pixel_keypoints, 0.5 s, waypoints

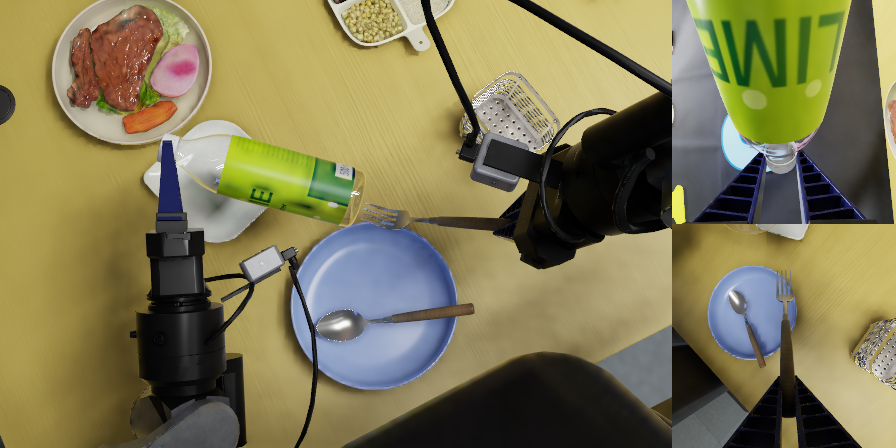R 176 2 834, -42 20 88, 33 -88 35, 13. L -168 -74 797, 0 -100 -2, -17 -2 99, 29. Camera 1008, 0 -18 -98

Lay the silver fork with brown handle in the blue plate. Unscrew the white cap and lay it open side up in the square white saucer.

R713536622623579587621553577 L346599544351446572344437612
